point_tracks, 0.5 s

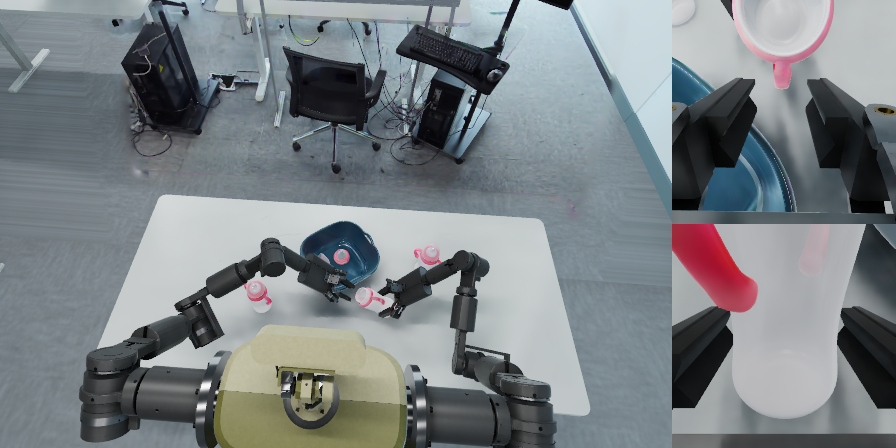R 153 274 1262, -62 50 61, -2 -78 63, 63. L 40 226 1235, 66 48 58, -31 88 -37, 32. Camera 1289, 1 -53 -85
0: (406.5, 290.7, 1.189)
1: (382.0, 315.9, 1.236)
2: (379.6, 293.6, 1.288)
10: (323.7, 277.8, 1.164)
11: (345.7, 299.4, 1.225)
12: (350.3, 284.6, 1.244)

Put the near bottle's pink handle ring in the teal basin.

0: (406.5, 290.2, 1.189)
1: (381.2, 309.6, 1.249)
2: (380.0, 298.2, 1.275)
10: (329.9, 281.6, 1.180)
11: (351.2, 303.1, 1.240)
12: (355.9, 287.6, 1.261)
